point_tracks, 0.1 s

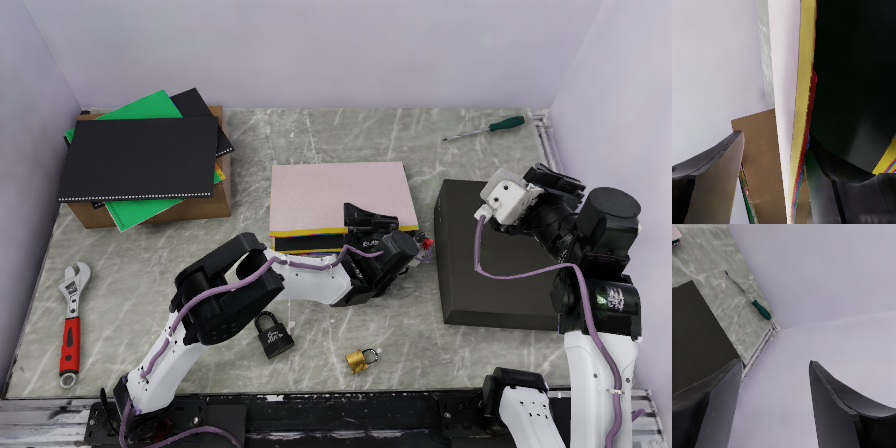R 290 -63 787, -29 -66 69, 43 -74 -52, 51. L 30 -13 1042, 0 -61 79, -2 79 61, 45. Camera 971, 2 -52 -85
0: (576.2, 235.8, 0.704)
1: (513.2, 200.3, 0.805)
2: (542.5, 163.7, 0.768)
10: (352.4, 257.4, 0.947)
11: (350.3, 230.3, 1.062)
12: (351.4, 204.6, 1.023)

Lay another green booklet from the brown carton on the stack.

0: (576.2, 235.7, 0.703)
1: (512.9, 200.6, 0.805)
2: (542.8, 163.3, 0.768)
10: (351.3, 254.1, 0.953)
11: (349.8, 239.7, 1.075)
12: (350.9, 211.2, 1.047)
